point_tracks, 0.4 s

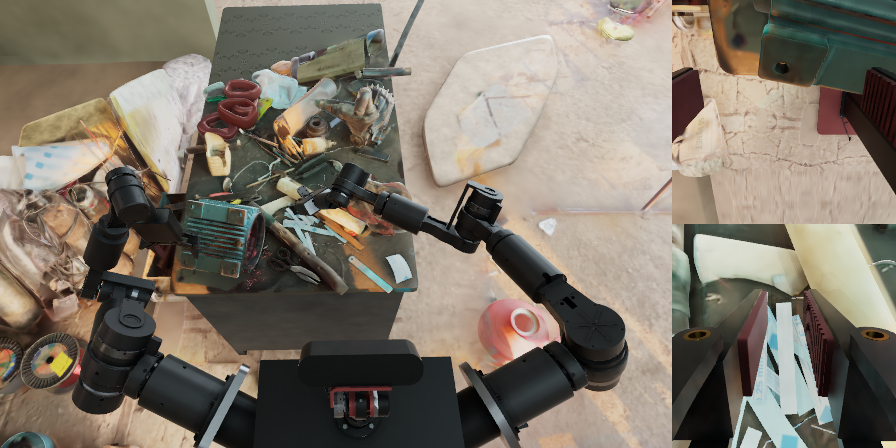R -126 -67 1371, -37 -2 93, 79 -54 31, 22. L -433 89 1154, 1 50 87, 100 -2 0, 86. Camera 1213, -2 -51 -86
0: (309.0, 202.6, 1.259)
1: (292.5, 207.1, 1.364)
2: (302.8, 200.5, 1.377)
10: (164.5, 235.6, 1.050)
11: (199.3, 255.7, 1.154)
12: (161.3, 256.4, 1.154)

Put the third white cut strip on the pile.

0: (309.0, 199.9, 1.235)
1: (294.0, 205.4, 1.343)
2: (305.2, 198.9, 1.355)
10: (164.5, 235.6, 1.051)
11: (199.3, 255.7, 1.155)
12: (161.3, 256.5, 1.154)
